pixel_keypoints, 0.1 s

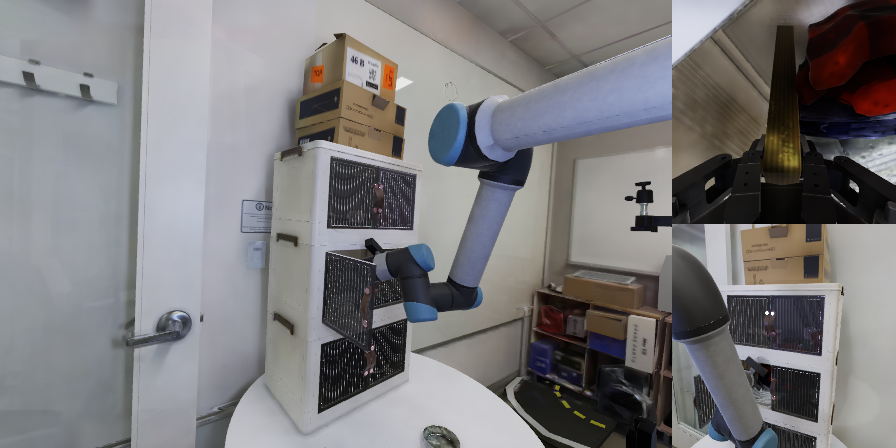R -1 171 848, -81 30 51, 58 57 58, 25. Camera 623, 5 -100 -3

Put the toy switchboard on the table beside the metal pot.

R535563507500573513504577496
